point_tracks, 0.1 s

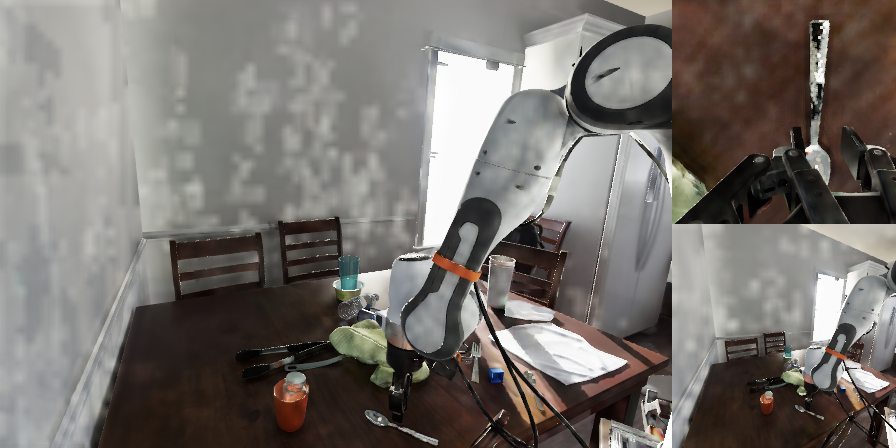R 137 398 699, -3 98 20, -41 17 -90, 34. Camera 572, 3 -98 -20
0: (404.2, 360.2, 0.674)
1: (402.8, 402.1, 0.723)
2: (396.9, 419.3, 0.675)

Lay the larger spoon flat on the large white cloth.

0: (403.6, 369.4, 0.679)
1: (402.2, 410.2, 0.728)
2: (396.3, 428.1, 0.679)
